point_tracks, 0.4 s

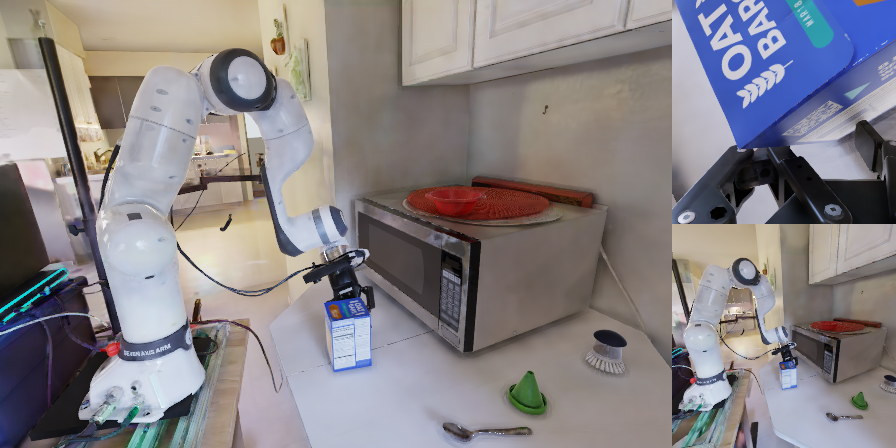R 61 272 854, 30 90 -30, -81 41 41, 53. Camera 551, -5 -96 -28
0: (345.2, 284.2, 0.890)
1: (371.4, 324.6, 0.838)
2: (347.8, 332.4, 0.869)

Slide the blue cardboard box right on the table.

0: (331.0, 298.7, 0.810)
1: (358.3, 344.9, 0.761)
2: (332.9, 351.7, 0.792)
